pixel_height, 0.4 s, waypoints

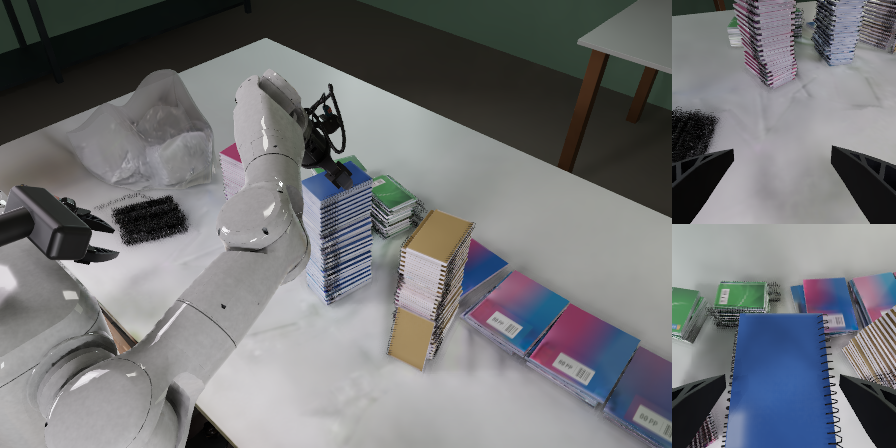R -11 722 963, 46 83 32, 57 0 -82, 89. L -501 884 942, 75 58 31, 38 0 -93, 90. Camera 1038, 0 66 75, 100 1 0

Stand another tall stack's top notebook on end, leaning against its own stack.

R333178309500500500501
